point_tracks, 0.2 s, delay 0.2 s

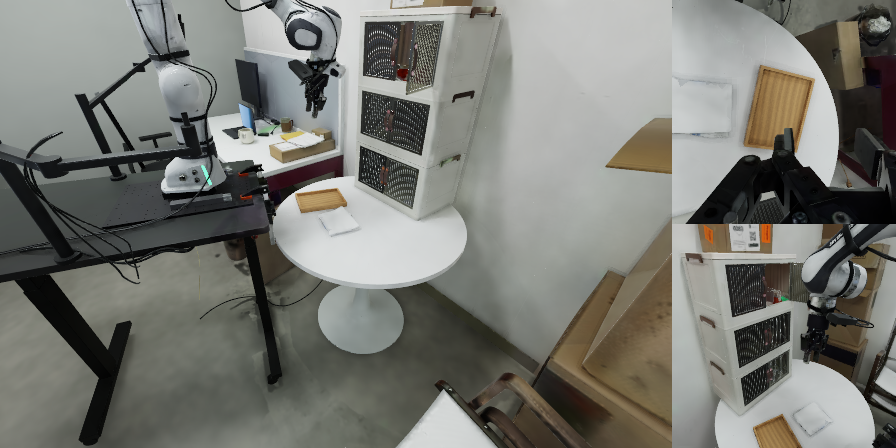R -97 -445 1152, -24 68 69, -48 -70 53, 52. Camera 755, 0 -83 -56
0: (317.5, 81.9, 1.069)
1: (315.7, 117.2, 1.133)
2: (307.9, 108.3, 1.171)

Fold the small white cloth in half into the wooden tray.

0: (322.6, 101.0, 1.081)
1: (320.8, 134.5, 1.149)
2: (313.2, 124.5, 1.186)
